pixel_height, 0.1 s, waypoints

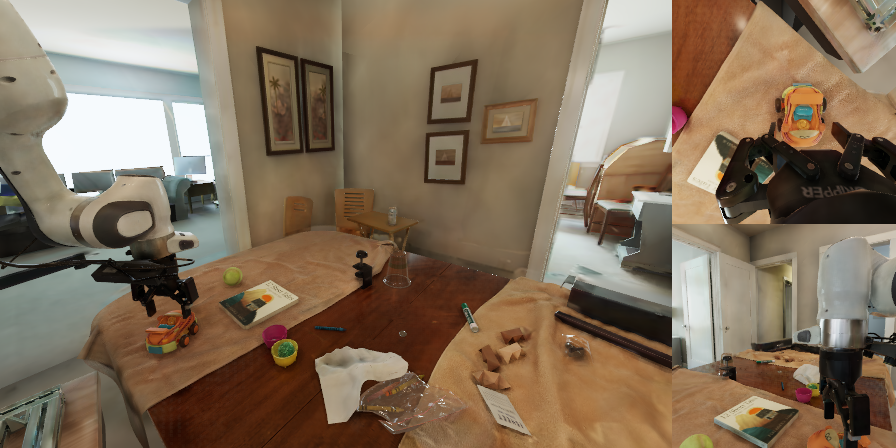R -417 405 564, -1 100 1, -100 -1 9, 88. Camera 476, 0 29 96, 100 1 0

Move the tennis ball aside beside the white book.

R163305109499500499501
